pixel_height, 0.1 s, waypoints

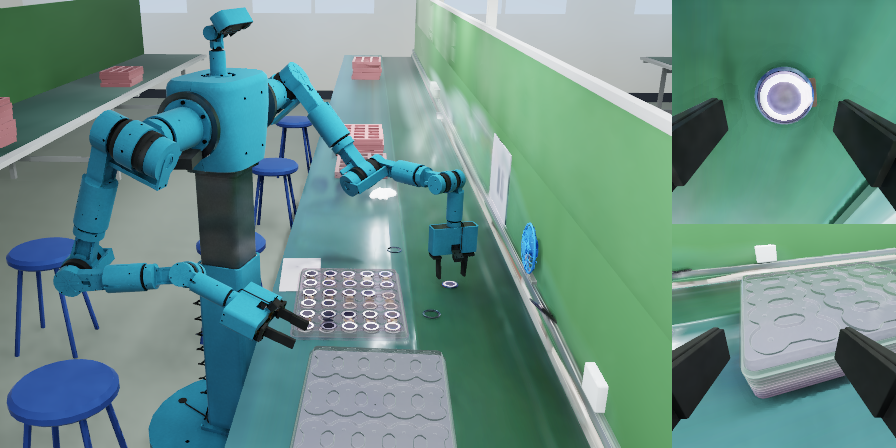R -89 763 1387, 89 35 -29, -33 4 -94, 72. L 350 875 1964, 0 100 0, -97 0 -23, 72. Camera 900, 0 34 94, 100 0 0

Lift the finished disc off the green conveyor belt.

R296332137 L451272028500501500500
